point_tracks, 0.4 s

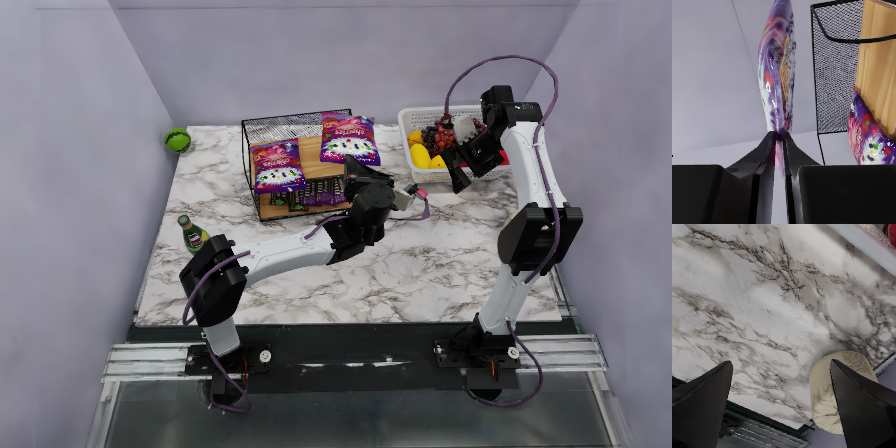R 333 -113 942, -19 26 94, 80 -51 31, 79. L 35 -141 827, 2 -83 56, -13 55 82, 6. Camera 954, 0 -51 -86
0: (495.2, 159.3, 0.829)
1: (453.2, 188.9, 0.927)
2: (480.2, 170.4, 0.958)
10: (352.2, 203.7, 0.760)
11: (350.9, 164.8, 0.838)
12: (352.8, 156.7, 0.816)

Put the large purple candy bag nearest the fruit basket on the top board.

0: (494.7, 157.7, 0.830)
1: (453.0, 186.4, 0.931)
2: (481.2, 167.4, 0.958)
10: (335.0, 204.6, 0.817)
11: (329.1, 168.2, 0.893)
12: (329.0, 162.3, 0.877)
